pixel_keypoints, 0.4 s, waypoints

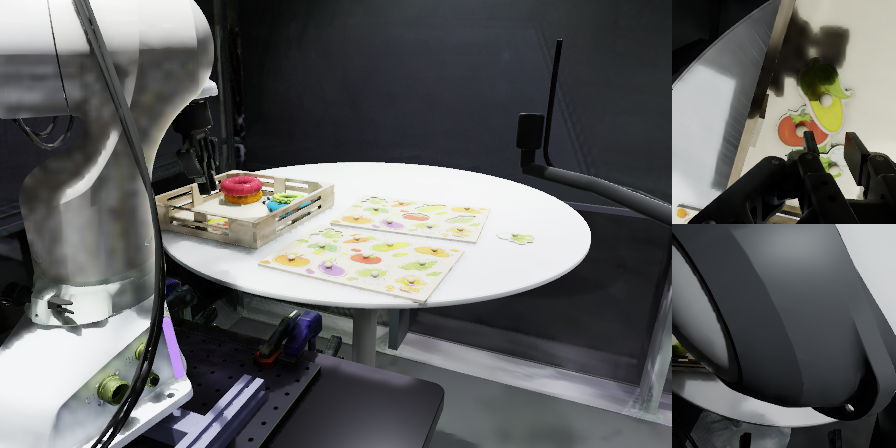R -256 -75 1075, 15 94 30, 17 -32 93, 27. Camera 371, 0 -94 -33

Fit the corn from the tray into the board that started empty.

R358371513368464510378454515
